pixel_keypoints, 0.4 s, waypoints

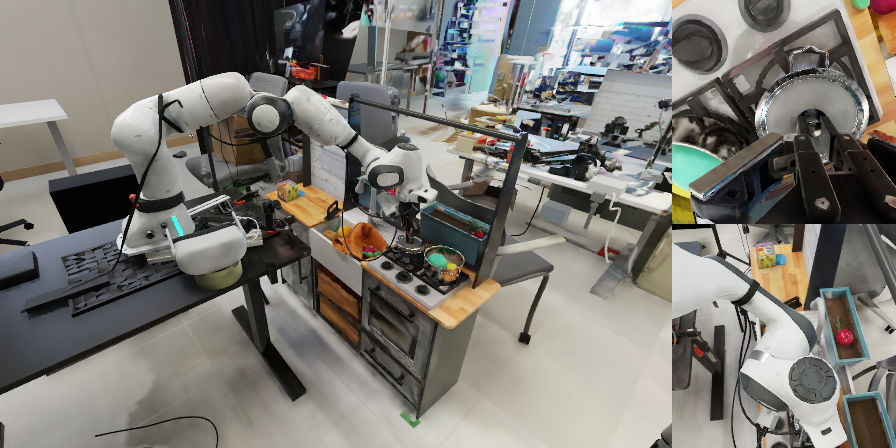R 264 51 1233, 13 84 52, -17 -50 85, 16. Camera 890, 0 -85 -52

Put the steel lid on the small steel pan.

R575481504576526510573521499
